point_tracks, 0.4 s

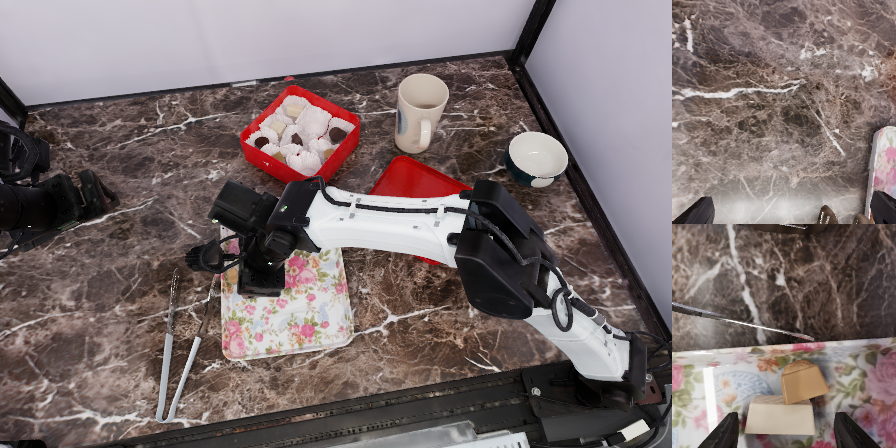R -148 92 737, -42 46 78, -8 -87 48, 58. L -388 -17 665, 13 2 99, 91 -40 -11, 95. Camera 716, 0 -48 -88
0: (270.6, 248.5, 0.643)
1: (249.1, 299.9, 0.718)
2: (249.7, 257.1, 0.756)
10: (18.3, 208.8, 0.546)
11: (117.1, 197.6, 0.659)
12: (54.1, 227.7, 0.672)

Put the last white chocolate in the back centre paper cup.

0: (267.8, 250.4, 0.642)
1: (245.6, 301.7, 0.716)
2: (246.0, 258.4, 0.754)
10: (18.3, 208.6, 0.546)
11: (117.1, 197.5, 0.659)
12: (54.1, 227.5, 0.672)
